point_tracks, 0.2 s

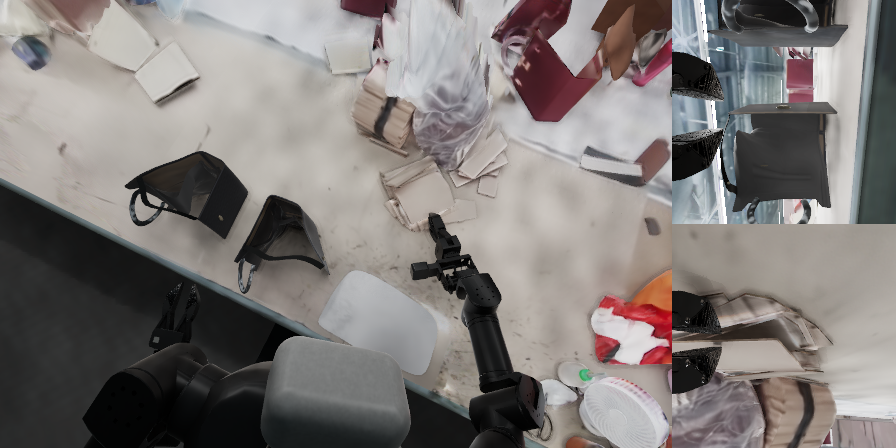R 306 -22 1150, -16 -71 69, -8 -68 -73, 12. L -399 170 961, 18 -93 31, -98 -17 6, 27. Camera 1117, 0 -32 -95
0: (445.2, 245.2, 1.068)
1: (430.7, 220.7, 1.162)
2: (431.9, 213.6, 1.138)
10: (172.9, 333.0, 0.924)
11: (179.0, 285.5, 0.962)
12: (195.8, 288.7, 0.959)

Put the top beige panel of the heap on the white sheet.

0: (448.1, 250.3, 1.058)
1: (433.6, 222.5, 1.144)
2: (434.9, 217.1, 1.123)
10: (172.9, 333.0, 0.924)
11: (178.9, 285.4, 0.962)
12: (196.0, 288.7, 0.959)
